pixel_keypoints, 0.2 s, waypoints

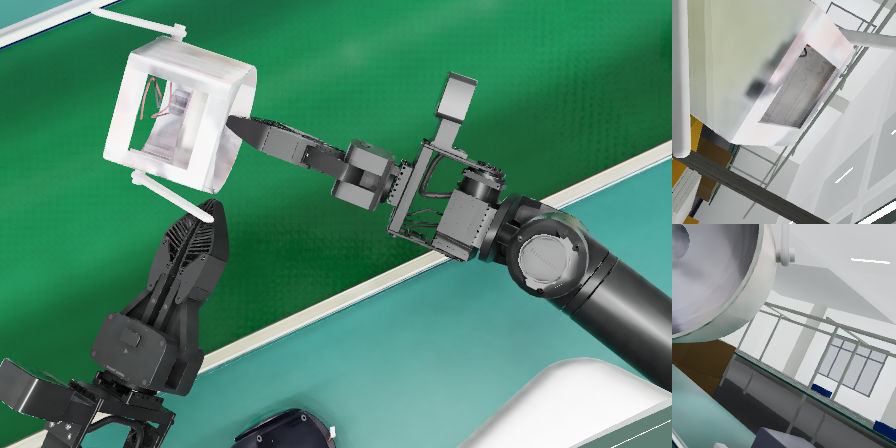R -100 -102 851, -93 -37 1, 8 -18 98, 4. L -112 -11 756, 39 -91 12, 79 27 -55, 0. Camera 1055, 0 -26 -97

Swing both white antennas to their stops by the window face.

R511415501401352504405349498 L264665445332476446315466447
